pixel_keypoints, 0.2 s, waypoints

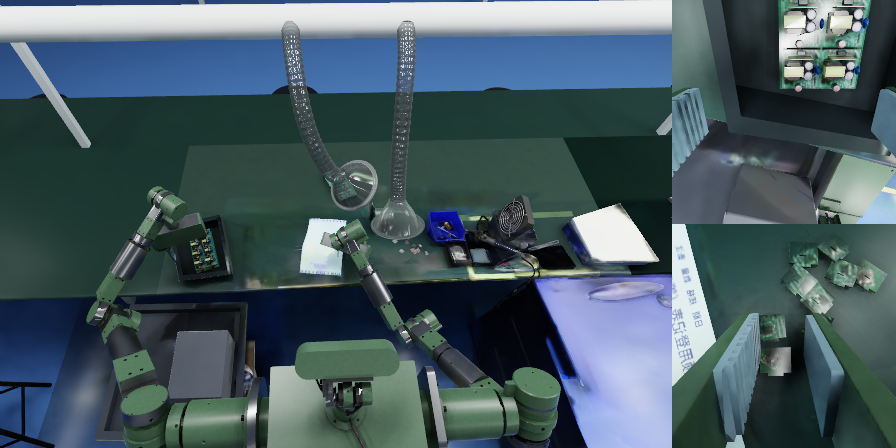R 56 87 1449, 20 13 97, 92 31 -23, 23. L -472 88 1312, -1 57 82, 94 -28 20, 86. Camera 1258, 1 -57 -82

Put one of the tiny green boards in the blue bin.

R510533500511535499520539501 L342510500
